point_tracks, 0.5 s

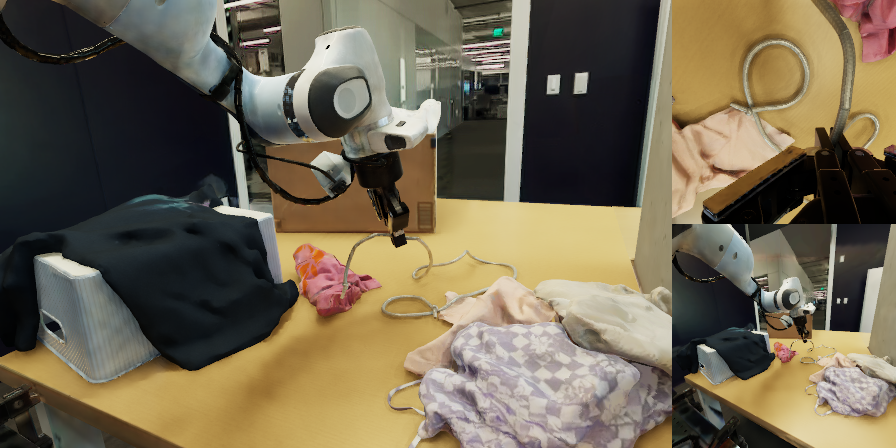R 108 25 744, 30 85 43, -22 -37 90, 7. Camera 359, -6 -96 -27
0: (380.6, 176.1, 0.693)
1: (400.6, 241.2, 0.732)
2: (395.3, 235.1, 0.756)

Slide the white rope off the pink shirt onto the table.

0: (391.8, 198.0, 0.676)
1: (410.3, 263.2, 0.717)
2: (402.2, 259.9, 0.733)
